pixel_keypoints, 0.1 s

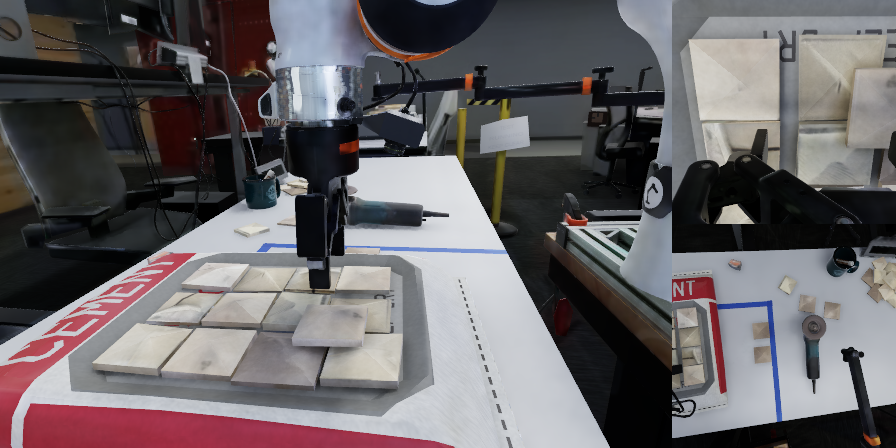R -8 54 445, 4 95 30, -18 30 -94, 89. Camera 310, -6 -95 -31

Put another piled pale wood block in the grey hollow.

R505391685517503659503546688
